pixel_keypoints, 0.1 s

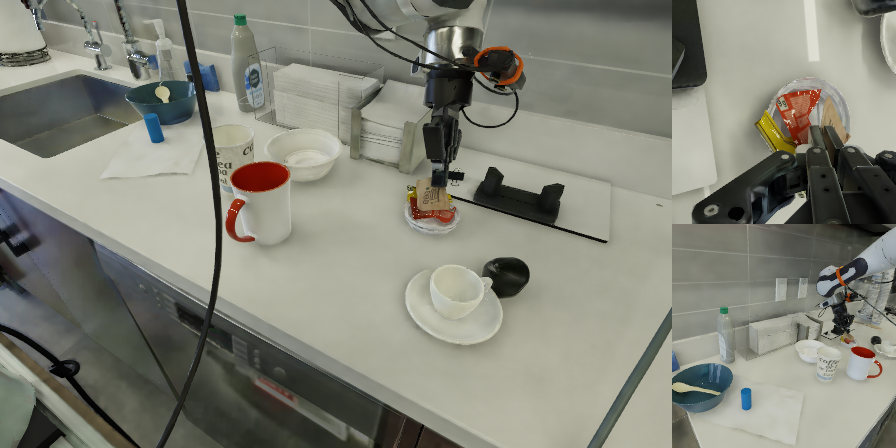R 169 -73 603, -4 98 17, -54 12 -83, 7. Camera 398, 0 -77 -63

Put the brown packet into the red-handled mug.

R612295468605414462601412470
